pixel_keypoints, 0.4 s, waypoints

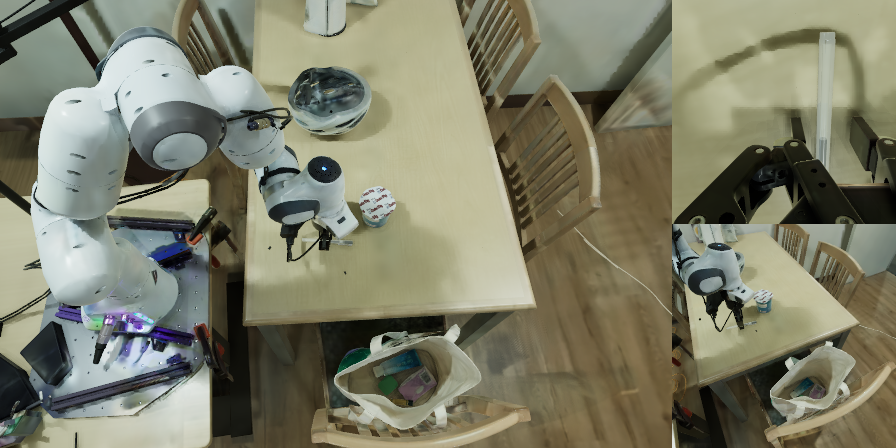R -26 42 1208, -1 45 89, 8 -89 45, 39. Camera 1111, 0 -45 -89

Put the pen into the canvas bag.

R490494499491528506492519492
